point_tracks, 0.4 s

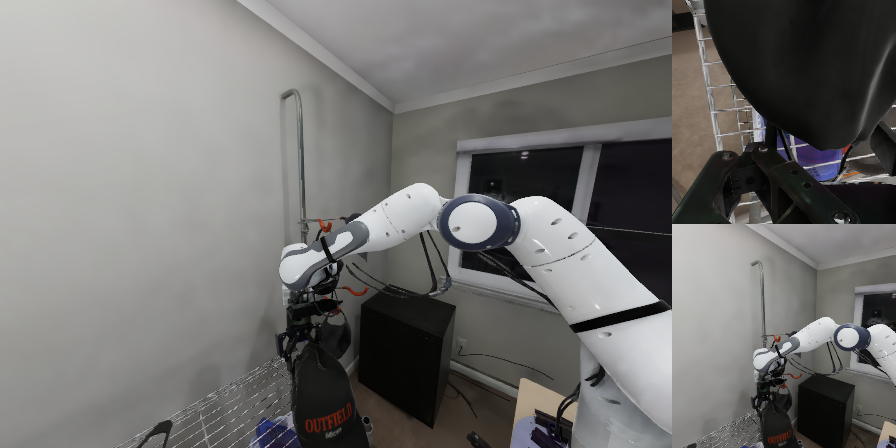R -98 406 611, 11 97 -20, -83 -2 -55, 70. Camera 633, 0 -99 -16
0: (299.1, 320.4, 0.635)
1: (315.9, 359.4, 0.637)
2: (287.0, 370.2, 0.586)

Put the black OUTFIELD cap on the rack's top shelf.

0: (297.1, 321.6, 0.629)
1: (311.1, 362.2, 0.624)
2: (288.4, 370.9, 0.585)
